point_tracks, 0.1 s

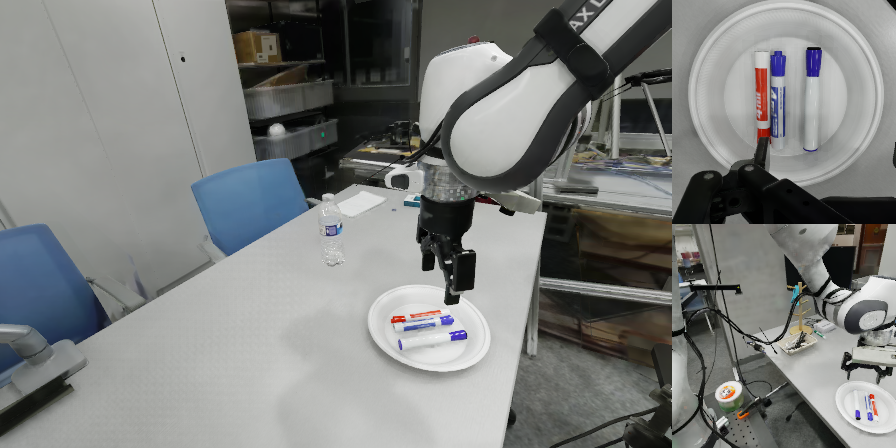R 173 104 512, 8 89 44, 13 43 -89, 89. Camera 469, -7 -89 -44
0: (444.5, 222.0, 0.459)
1: (425.9, 267.8, 0.561)
2: (454.2, 307.8, 0.464)

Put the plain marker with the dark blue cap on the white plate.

done
